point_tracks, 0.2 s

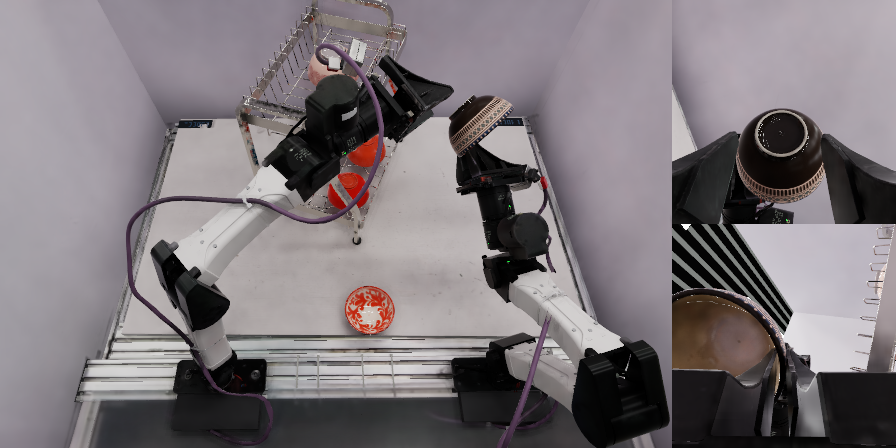R 233 -145 732, -18 -98 7, -37 13 92, 7. L 157 -202 673, 76 -58 30, 21 -22 -95, 70. Camera 969, -3 -51 -86
0: (480.8, 208.2, 0.723)
1: (472.0, 139.7, 0.719)
2: (461.8, 144.6, 0.744)
10: (378.7, 138.6, 0.637)
11: (444.8, 86.0, 0.630)
12: (421.0, 113.9, 0.716)

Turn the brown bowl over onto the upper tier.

0: (480.9, 208.4, 0.721)
1: (470.8, 140.4, 0.720)
2: (463.2, 143.9, 0.738)
10: (378.7, 138.6, 0.637)
11: (445.0, 85.9, 0.630)
12: (420.9, 114.0, 0.716)
